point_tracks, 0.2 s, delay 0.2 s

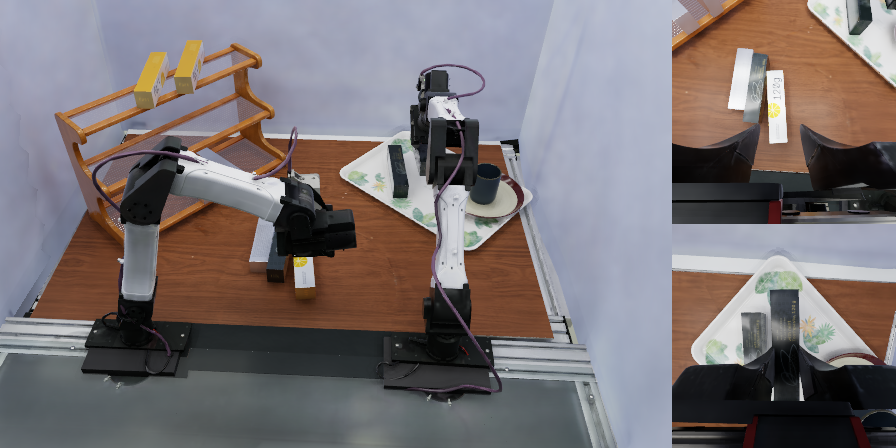R 231 -215 1589, -4 7 100, 100 -2 4, 34. L -65 38 1244, -3 -13 99, 100 -4 3, 62. Camera 1005, 1 -74 -67
0: (431.6, 133.2, 1.469)
1: (412.5, 143.4, 1.588)
2: (432.5, 143.1, 1.590)
10: (303.9, 252.8, 1.125)
11: (324.6, 241.5, 1.245)
12: (285.3, 243.1, 1.243)

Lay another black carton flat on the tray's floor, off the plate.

0: (432.6, 133.0, 1.475)
1: (420.2, 142.1, 1.594)
2: (427.7, 142.0, 1.595)
10: (305.1, 276.5, 1.166)
11: (322.8, 258.1, 1.285)
12: (284.8, 260.4, 1.280)
